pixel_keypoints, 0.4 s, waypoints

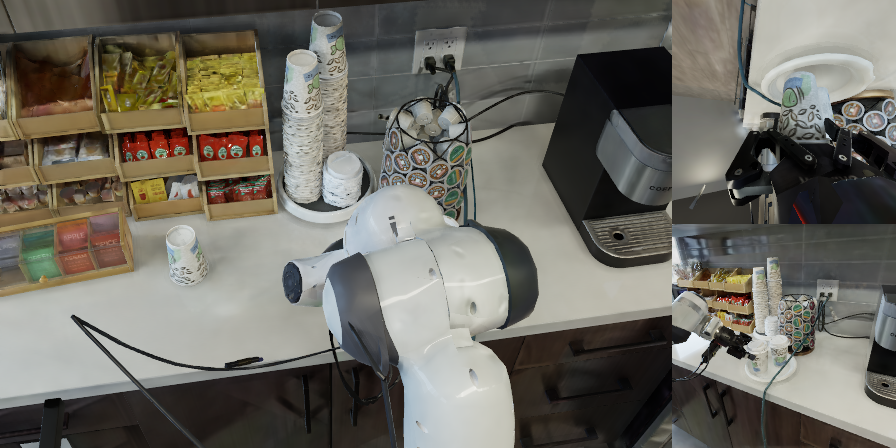R 176 102 1309, 73 2 69, -52 -63 57, 80. Camera 1138, 0 -67 -74

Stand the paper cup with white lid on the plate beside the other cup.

R547588511601607512573560509
